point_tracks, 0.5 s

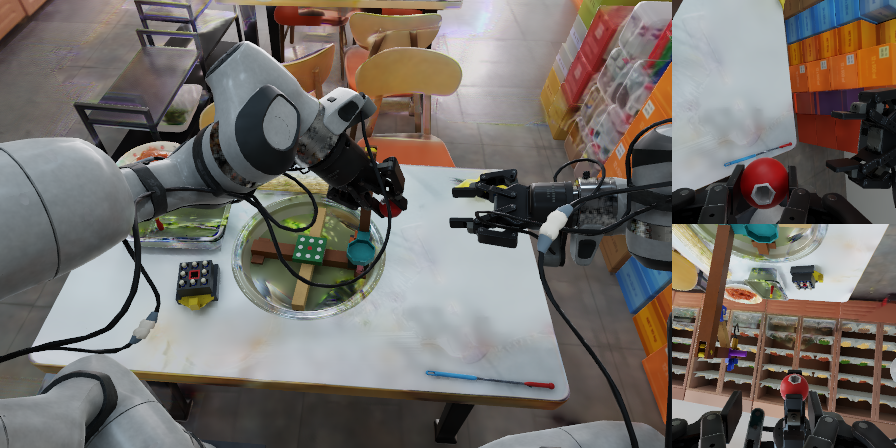R 201 -28 738, -93 -1 36, -21 82 -52, 59. L 93 -29 741, 66 50 56, 73 -25 -64, 41. Camera 952, 0 -63 -78
0: (534.0, 206.8, 0.694)
1: (457.3, 188.8, 0.758)
2: (454.1, 226.7, 0.717)
10: (344.9, 166.2, 0.673)
11: (406.2, 201.7, 0.721)
12: (377.1, 211.6, 0.760)

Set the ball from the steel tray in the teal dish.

0: (526.2, 205.4, 0.690)
1: (450.4, 181.2, 0.747)
2: (445.2, 220.1, 0.707)
10: (356.6, 159.9, 0.683)
11: (408.0, 196.2, 0.743)
12: (398.2, 199.9, 0.757)
